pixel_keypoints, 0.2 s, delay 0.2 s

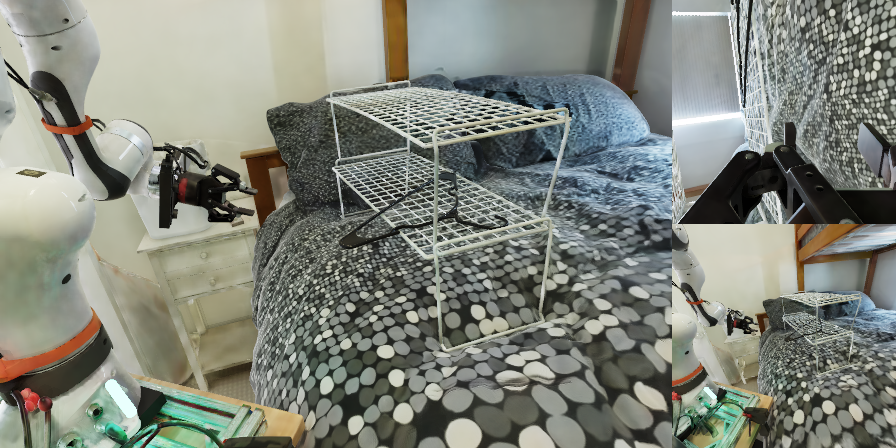R -194 -49 899, 97 23 3, -21 86 46, 51. Camera 490, -12 -90 -43

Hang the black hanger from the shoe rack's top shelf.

R392472375450466352449509354
